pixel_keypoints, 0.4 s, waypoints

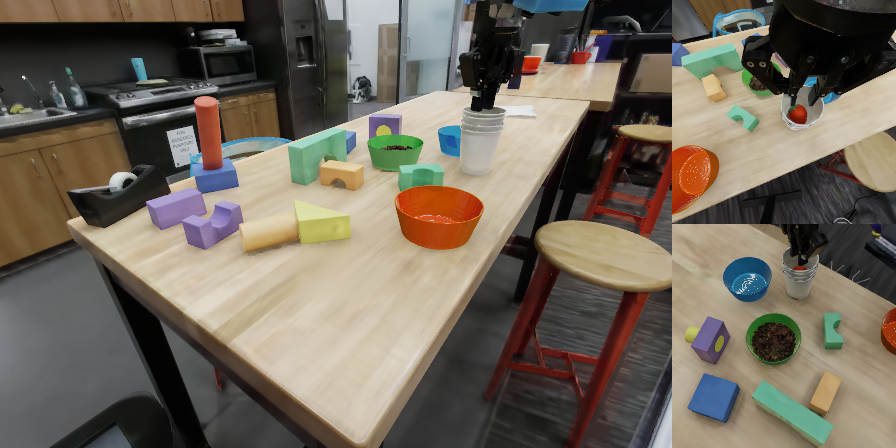R 275 -226 641, 3 87 49, 85 -28 45, 28. Camera 262, -4 -87 -49

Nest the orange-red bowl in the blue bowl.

R662240276628373272646373282
